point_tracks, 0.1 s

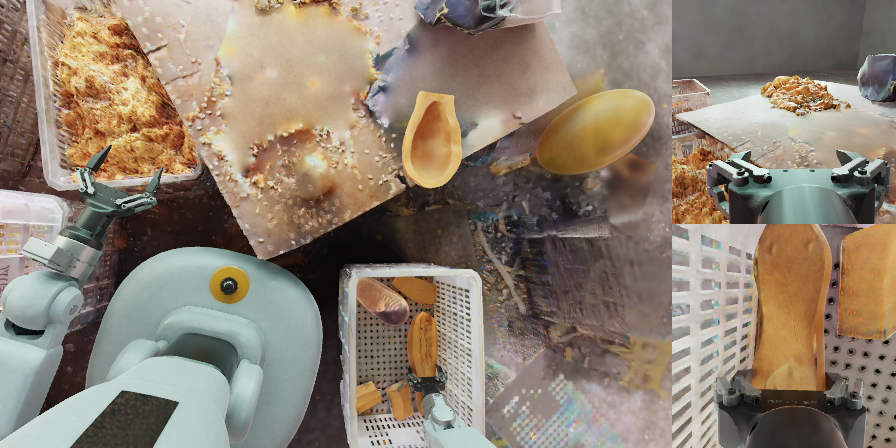R 284 462 1131, 8 -16 98, -99 10 10, 81. L -387 -133 676, 34 -88 34, 92 39 10, 102. Camera 1162, 14 -4 -99
0: (430.1, 388.9, 1.013)
1: (438.9, 364.7, 1.126)
2: (407.6, 366.6, 1.135)
10: (102.4, 209.1, 0.635)
11: (167.4, 168.6, 0.682)
12: (106.6, 143.1, 0.670)

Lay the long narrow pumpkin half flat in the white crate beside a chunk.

0: (429.5, 388.5, 1.021)
1: (432.0, 365.0, 1.136)
2: (413.5, 366.3, 1.142)
10: (102.5, 209.1, 0.635)
11: (167.4, 168.6, 0.682)
12: (106.7, 143.1, 0.670)
